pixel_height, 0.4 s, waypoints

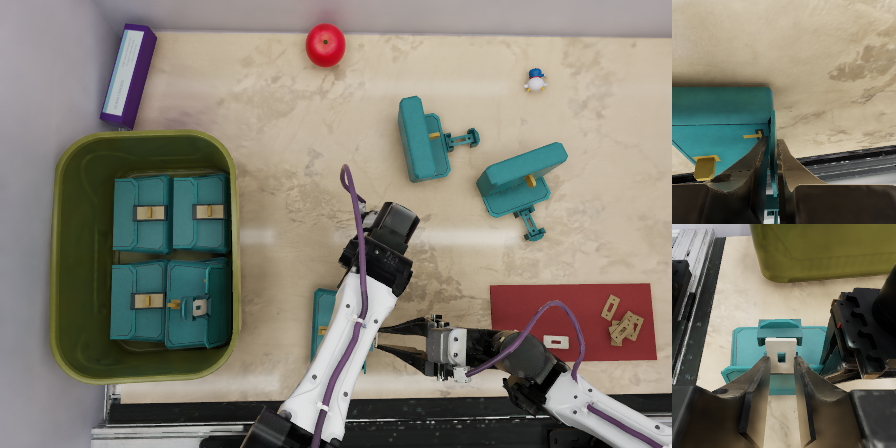R 103 741 -94, -99 11 6, 6 0 100, 22. L 86 807 -39, 9 99 -9, 99 -10 -5, 3. Camera 870, 4 99 12, 100 -4 0

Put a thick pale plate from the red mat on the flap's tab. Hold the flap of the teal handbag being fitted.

R381339120499501498478 L368302063500500500497
